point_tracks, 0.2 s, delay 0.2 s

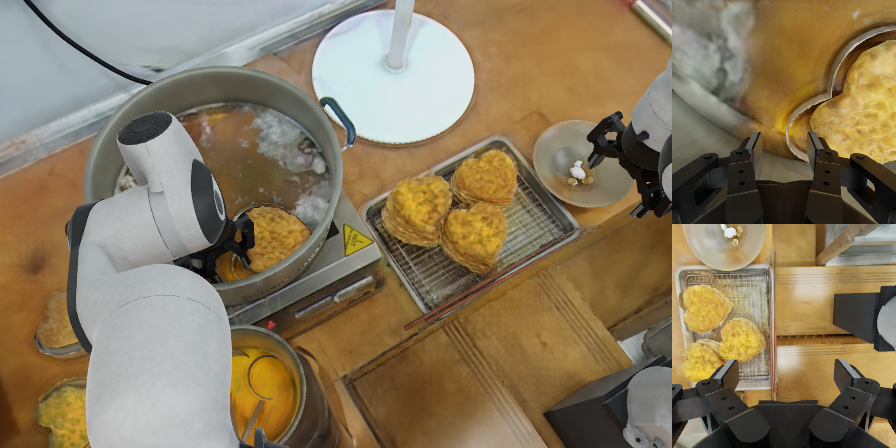R 404 -54 847, 3 42 91, 50 78 -38, 85. L -175 74 968, 17 58 79, 80 -56 24, 41. Camera 1182, 0 -40 -92
0: (654.8, 141.2, 0.738)
1: (592.0, 159.9, 0.867)
2: (641.2, 215.0, 0.827)
10: (204.6, 226.8, 0.873)
11: (245.3, 258.5, 0.975)
12: (214.3, 279.7, 0.961)

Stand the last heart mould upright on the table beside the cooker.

10: (204.3, 226.7, 0.875)
11: (244.9, 258.4, 0.977)
12: (214.0, 279.5, 0.963)
